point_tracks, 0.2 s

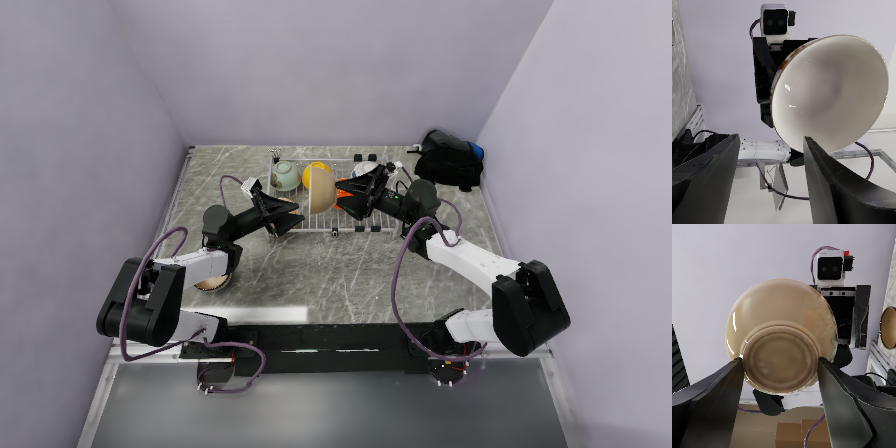R 13 -77 691, -88 -44 16, -10 51 85, 61. L -102 -33 726, 88 -45 14, -13 -51 -85, 53. Camera 855, 2 -51 -86
0: (387.2, 213.8, 0.671)
1: (343.7, 181.1, 0.656)
2: (339.6, 201.6, 0.725)
10: (251.6, 232.4, 0.710)
11: (291.9, 202.5, 0.696)
12: (299.0, 218.4, 0.757)

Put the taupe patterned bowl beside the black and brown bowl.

0: (387.1, 213.8, 0.673)
1: (343.2, 183.3, 0.665)
2: (340.0, 199.9, 0.720)
10: (262.9, 225.4, 0.706)
11: (304.6, 196.8, 0.701)
12: (308.7, 210.5, 0.754)
